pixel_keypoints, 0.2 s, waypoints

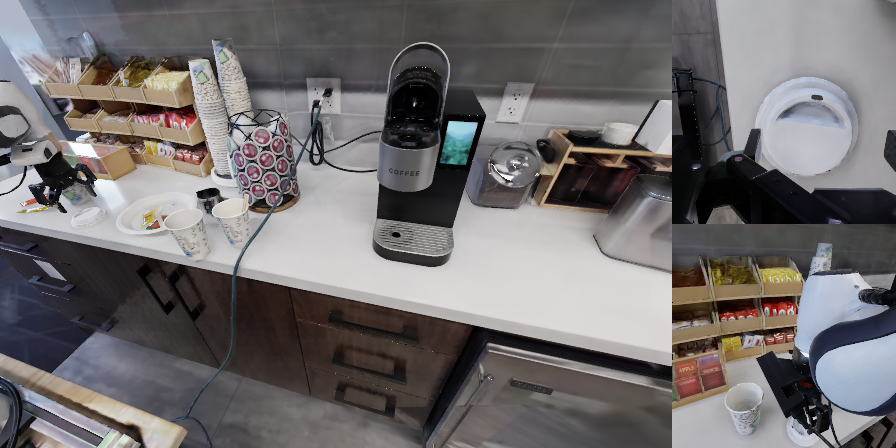R -786 -61 839, -1 77 64, 32 -60 73, 88. Camera 495, -3 -79 -61

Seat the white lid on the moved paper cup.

R222419498227489489265458500
